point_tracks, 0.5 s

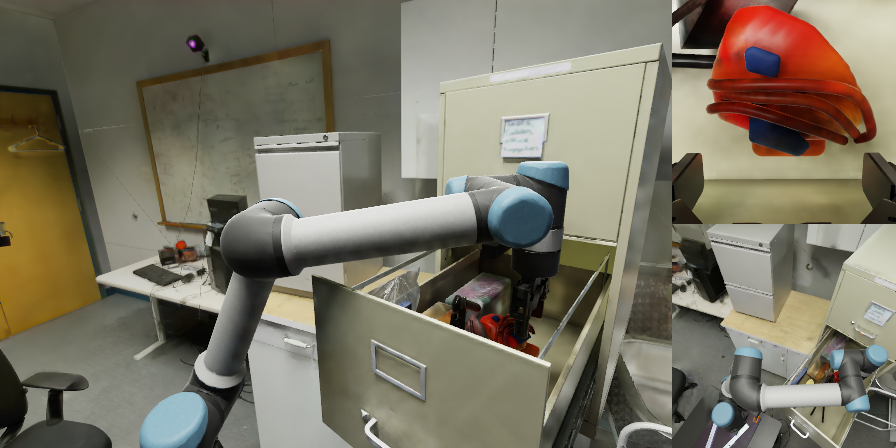R 368 190 621, 6 97 24, 71 -21 67, 85. Camera 645, -5 -97 -24
0: (534.3, 264.1, 0.593)
1: (519.6, 335.1, 0.587)
2: (537.1, 312.6, 0.656)

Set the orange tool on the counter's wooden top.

0: (538.6, 281.0, 0.595)
1: (524.5, 352.1, 0.588)
2: (541.3, 328.1, 0.658)
